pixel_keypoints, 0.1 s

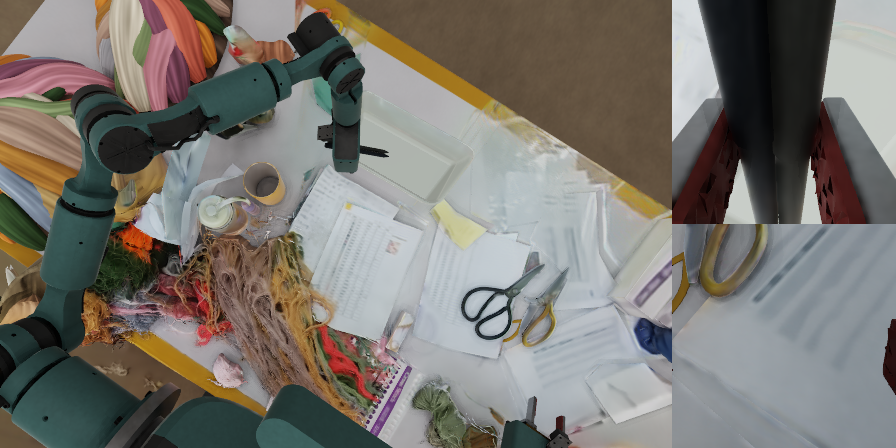R 432 389 806, 44 -55 70, 83 56 -8, 57. L 23 -160 807, 3 14 99, 3 -99 14, 18. Camera 972, 0 -11 -99

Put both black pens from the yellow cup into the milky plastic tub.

R704862500694766500724797500 L531327497539351494540373495
